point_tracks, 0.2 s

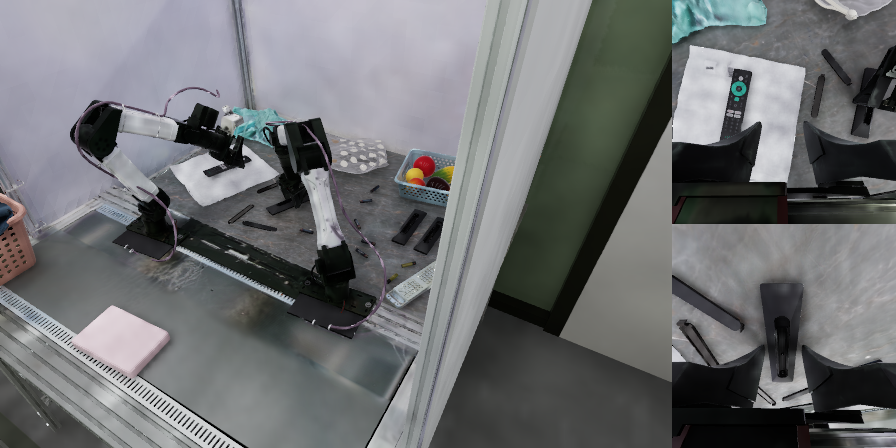R -141 -83 1496, 22 65 73, 58 51 -64, 57. L -342 -217 1516, 52 9 85, 76 42 -50, 70. Camera 902, 0 -77 -64
0: (282.7, 172.9, 1.409)
1: (288.0, 193.8, 1.520)
2: (299.9, 204.9, 1.471)
10: (208.1, 151.9, 1.414)
11: (243.6, 164.6, 1.494)
12: (226.6, 155.5, 1.539)

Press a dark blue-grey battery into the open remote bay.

0: (282.9, 171.2, 1.405)
1: (287.5, 191.7, 1.518)
2: (299.6, 203.3, 1.469)
10: (209.1, 154.2, 1.409)
11: (245.2, 166.6, 1.486)
12: (228.2, 157.3, 1.533)
